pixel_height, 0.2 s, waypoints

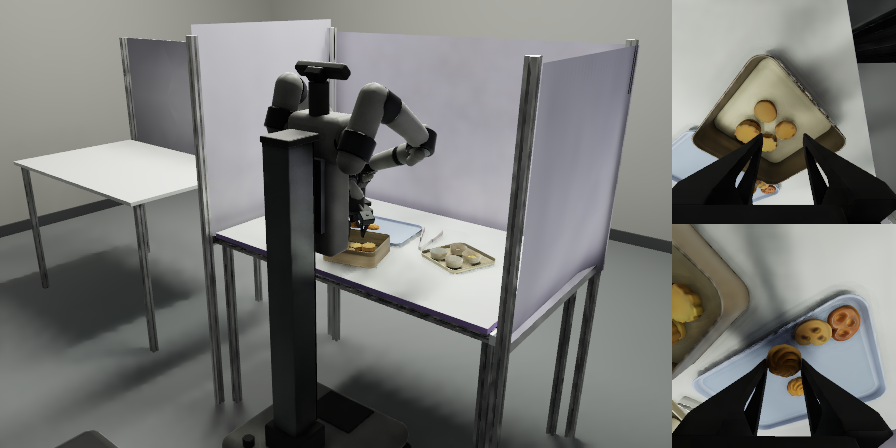R 75 770 2120, -1 100 -1, -44 0 90, 40. L 63 733 1901, 0 100 1, -93 0 -37, 49. Base. Camera 819, 0 34 94, 100 0 0

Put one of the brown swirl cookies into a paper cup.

R358216072501500499497 L355235087500500500501 B500500500
